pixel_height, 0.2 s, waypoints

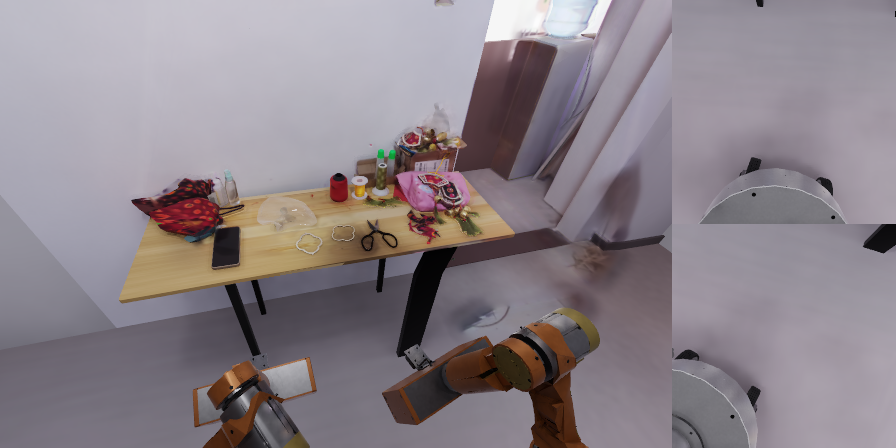R 125 576 233, -17 94 31, 88 0 47, 84. L -127 579 221, -8 94 33, 96 -1 27, 84. Base. Camera 720, -1 66 75, 100 2 0

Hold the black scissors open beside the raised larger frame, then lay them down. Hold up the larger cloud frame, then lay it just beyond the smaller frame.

R414385144 L269394141 B510500500
